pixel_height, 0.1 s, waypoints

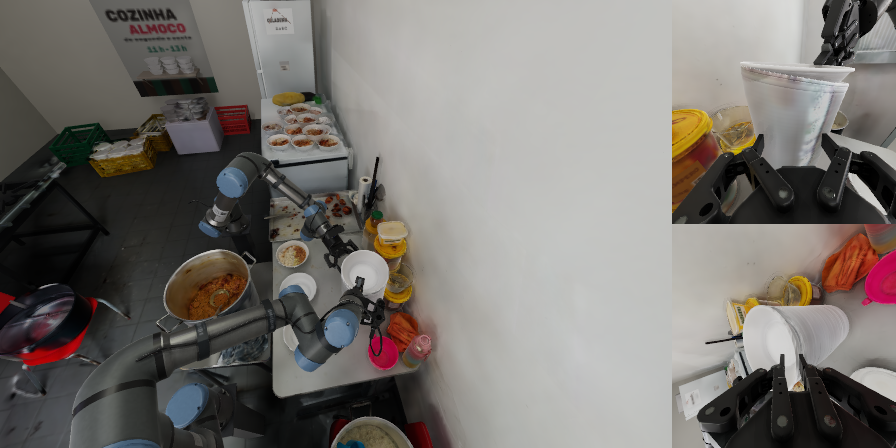R 82 799 428, 24 67 70, -25 74 -63, 23. L 64 887 572, 56 32 -76, -80 -1 -59, 87. Camera 1149, 0 73 68, 100 0 0

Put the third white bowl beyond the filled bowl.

R359289351500500501501 L351268262500500500499
